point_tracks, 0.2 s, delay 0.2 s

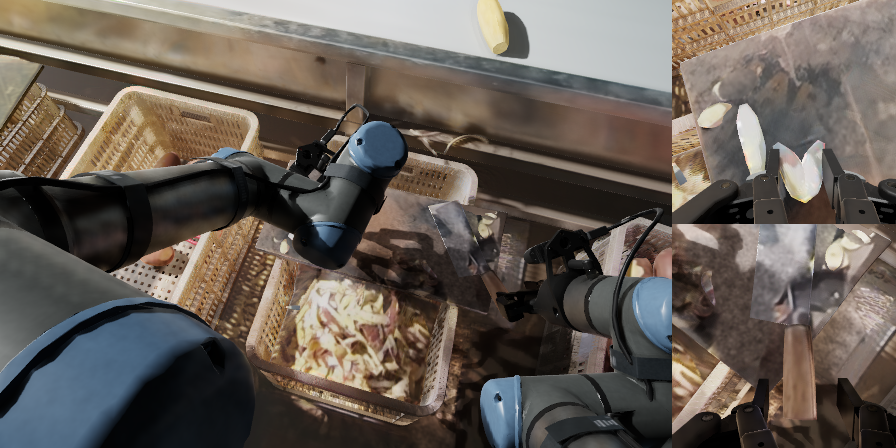R 304 116 725, -13 7 99, 94 -32 15, 48. L -27 -8 830, -28 28 92, 57 -72 39, 31. Camera 1053, -1 -47 -88
0: (562.6, 300.1, 0.607)
1: (498.3, 299.9, 0.720)
2: (533.8, 286.1, 0.730)
10: (339.7, 198.9, 0.720)
11: (329.7, 210.6, 0.840)
12: (314.3, 229.5, 0.820)

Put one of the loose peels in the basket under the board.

0: (562.8, 300.1, 0.607)
1: (498.5, 299.8, 0.720)
2: (534.0, 286.1, 0.730)
10: (326.1, 253.6, 0.665)
11: (323.8, 269.5, 0.780)
12: (315.7, 276.9, 0.773)
